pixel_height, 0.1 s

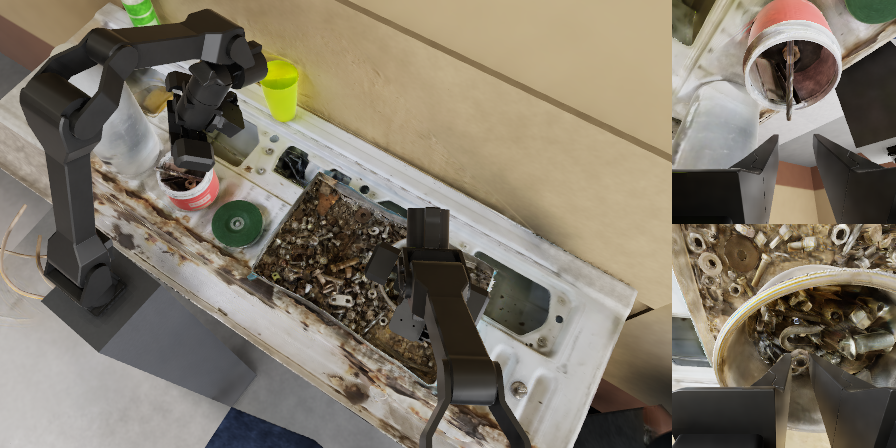R 150 815 255, 16 94 30, -89 1 46, 11. L -284 757 490, -55 82 -16, 23 -4 -97, 25. Camera 914, 0 91 41, 100 0 0

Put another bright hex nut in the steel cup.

R430277084497504502489 L175145156500500500501
